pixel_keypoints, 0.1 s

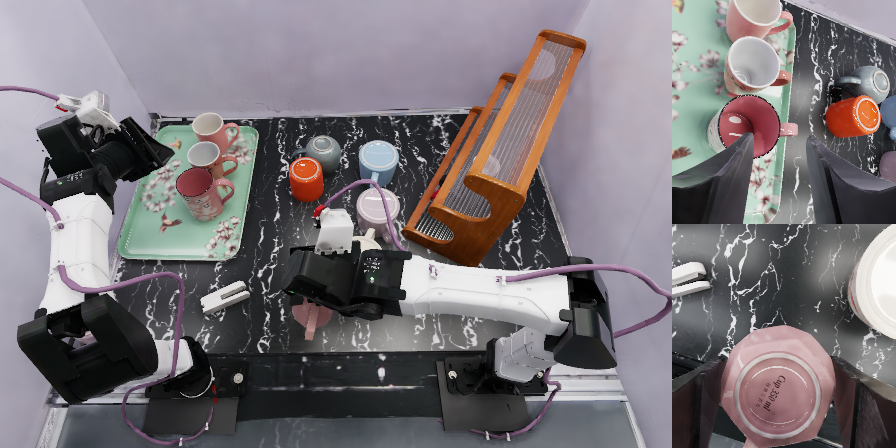R -35 108 722, -30 -16 94, 95 -7 30, 76. L -357 -142 771, 14 -55 82, 89 -29 -35, 39. Camera 852, -1 -51 -86

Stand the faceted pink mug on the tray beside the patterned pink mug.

R489556440441540433469550436 L288481471335403420323423455
